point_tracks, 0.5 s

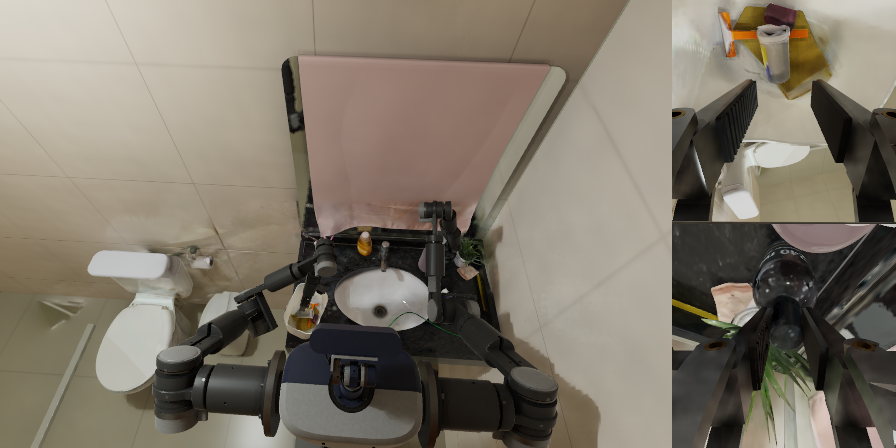R 465 92 1464, 31 41 86, -44 -73 51, 22. L -117 287 1329, -25 66 71, -13 70 -70, 41. Camera 1383, 0 -57 -82
0: (450.8, 235.4, 1.361)
1: (455.1, 251.0, 1.453)
2: (448.7, 242.9, 1.474)
10: (310.5, 285.1, 1.244)
11: (302.1, 310.1, 1.308)
12: (305.4, 295.8, 1.350)

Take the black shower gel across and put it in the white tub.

0: (450.8, 235.4, 1.361)
1: (453.4, 248.8, 1.458)
2: (450.4, 245.0, 1.469)
10: (312.0, 277.0, 1.212)
11: (303.4, 303.0, 1.276)
12: (306.8, 288.1, 1.320)
